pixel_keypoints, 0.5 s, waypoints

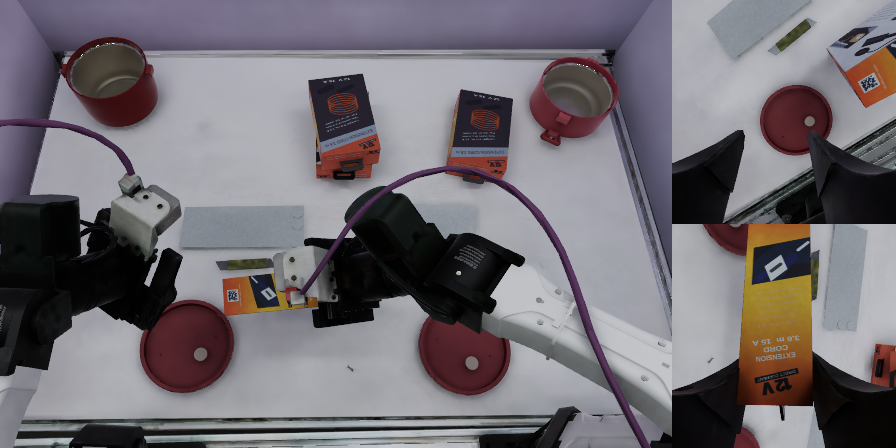R -17 86 710, -74 21 64, -12 -98 18, 50. L -239 73 682, 33 -15 93, 84 50 -21, 62. Camera 854, 2 -42 -91

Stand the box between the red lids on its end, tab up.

R513599396510643471477590457 L246625500343610500293559501
